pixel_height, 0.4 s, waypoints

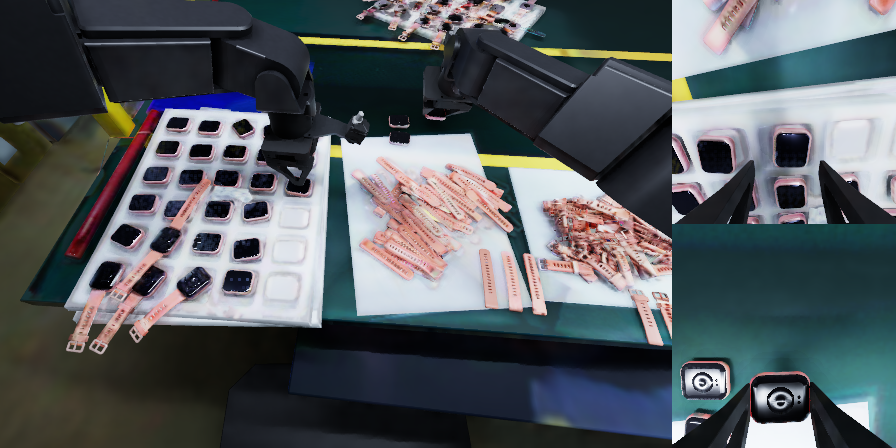R 213 423 528, -1 94 35, 100 3 -5, 43. L -56 378 328, 4 100 0, -15 0 -99, 48. Base. Camera 464, 0 86 51, 100 0 0

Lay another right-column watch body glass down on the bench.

R435112036500500498489 L301175073499501504501 B500500500
